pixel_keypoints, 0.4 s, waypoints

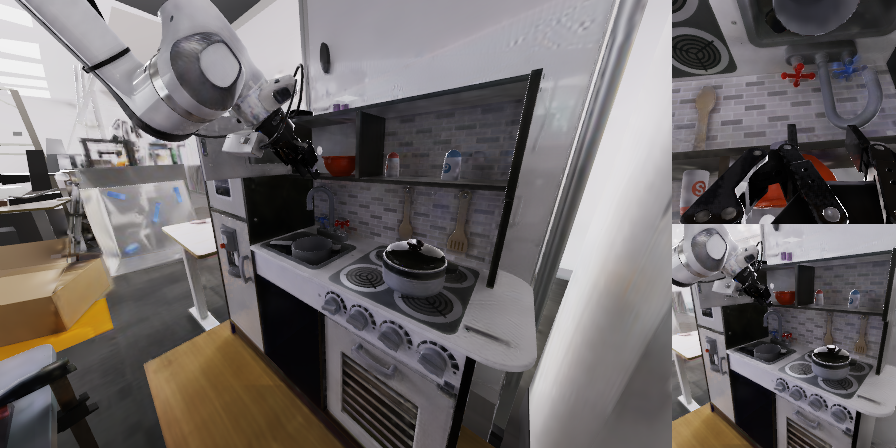R -68 -130 548, 45 54 71, -72 -25 65, 44. Camera 324, -1 -96 -29

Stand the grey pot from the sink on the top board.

R446452536481505516469497513
